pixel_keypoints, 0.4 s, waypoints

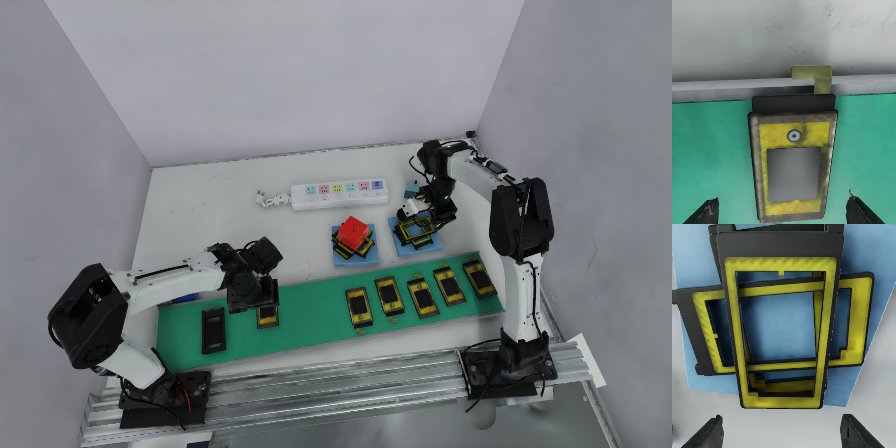R 272 -18 1074, 3 56 83, -31 -78 54, 68. L -191 200 948, 8 50 86, 98 -18 1, 75. Camera 967, -3 -54 -84

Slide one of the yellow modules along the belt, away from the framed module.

R604452500603511499587472502 L411592499445612500406623500
